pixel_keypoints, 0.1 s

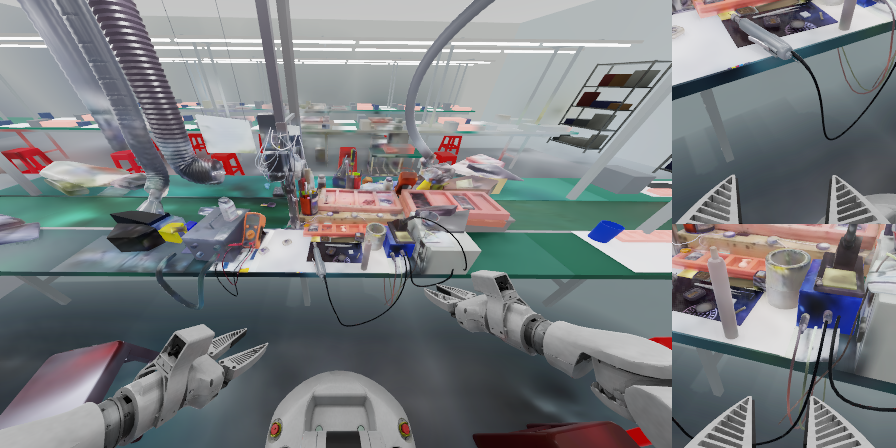R 295 200 562, -24 4 97, 96 -17 24, 37. L -215 301 481, 33 16 93, 89 29 -36, 64. Base. Camera 655, 1 -80 -60

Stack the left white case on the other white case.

R635623500589604498606595502 L371714500428687503406664497 B509504500
